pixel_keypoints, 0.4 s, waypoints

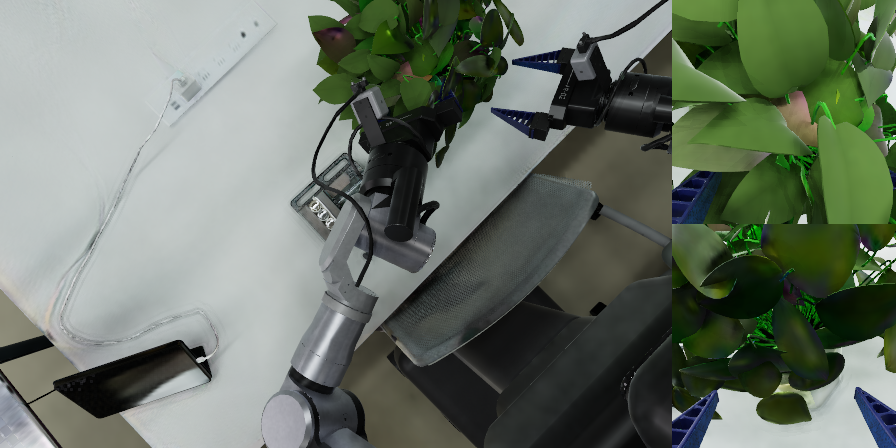R 287 -232 850, -86 -29 42, 44 -85 30, 103. L 129 -209 822, 22 -81 54, 77 -20 -61, 103. Camera 1002, 0 -5 -100

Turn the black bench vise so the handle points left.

R781320465687342467712255468 L557417480597311490537365494
